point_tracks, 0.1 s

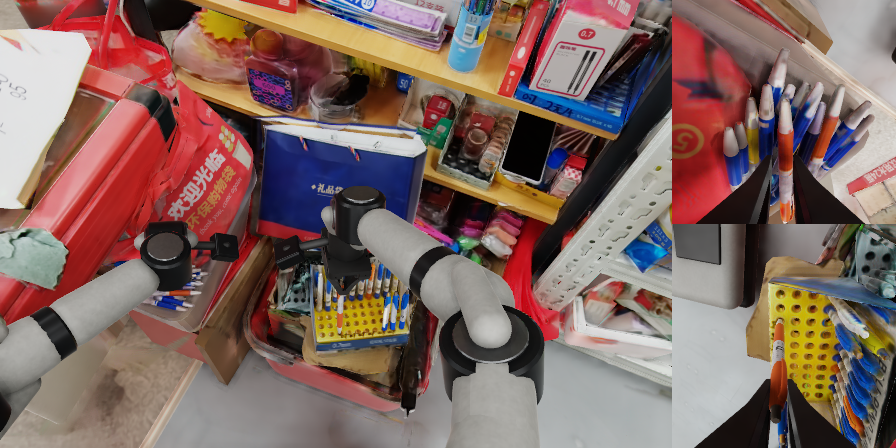R 12 104 943, -4 74 67, -15 -67 73, 10. L -284 85 989, -21 46 86, 17 89 -43, 14. Camera 970, 2 -49 -87
0: (346.7, 234.0, 0.862)
1: (344.4, 294.0, 0.932)
2: (341.6, 280.3, 0.954)
10: (168.0, 243.4, 0.885)
11: (171.8, 282.4, 0.982)
12: (170.9, 264.5, 0.996)

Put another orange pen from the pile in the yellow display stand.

0: (347.2, 241.8, 0.874)
1: (344.6, 299.3, 0.945)
2: (342.4, 288.4, 0.963)
10: (168.9, 246.3, 0.891)
11: (172.3, 284.6, 0.987)
12: (171.4, 266.9, 1.001)
